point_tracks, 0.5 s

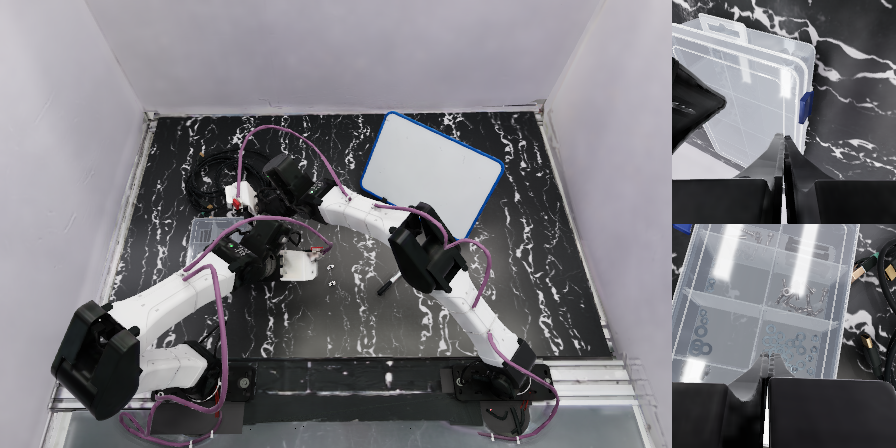R -200 17 1030, -84 37 39, -20 -89 42, 0. L -178 83 973, 4 5 100, 2 100 -5, 0. Camera 957, -1 -51 -86
0: (291.2, 211.3, 0.983)
1: (250.0, 235.2, 1.025)
2: (248.9, 227.4, 1.034)
10: (240.5, 264.4, 0.853)
11: (254.4, 266.5, 0.972)
12: (254.3, 257.3, 0.973)

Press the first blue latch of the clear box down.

0: (295.4, 217.5, 0.998)
1: (257.0, 242.3, 1.045)
2: (256.1, 234.8, 1.055)
10: (201.5, 272.3, 0.840)
11: (217.8, 273.3, 0.959)
12: (217.9, 264.0, 0.960)
